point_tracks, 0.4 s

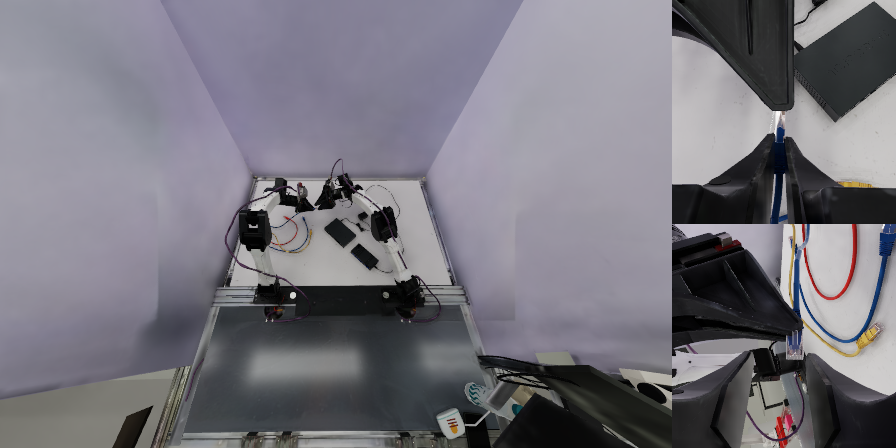R -97 -99 1009, -94 26 20, 30 44 84, 36. L -130 -87 1011, 93 10 34, 10 85 -52, 8. Camera 954, -1 -52 -86
0: (339.2, 199.1, 0.985)
1: (316.0, 202.7, 0.985)
2: (319.9, 208.1, 1.032)
10: (289.2, 204.8, 0.970)
11: (312.0, 210.1, 1.004)
12: (311.8, 205.8, 1.019)

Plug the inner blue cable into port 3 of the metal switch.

0: (338.5, 200.0, 0.991)
1: (315.5, 203.6, 0.995)
2: (319.7, 209.1, 1.041)
10: (289.2, 204.8, 0.970)
11: (312.0, 209.4, 1.006)
12: (311.8, 206.4, 1.017)
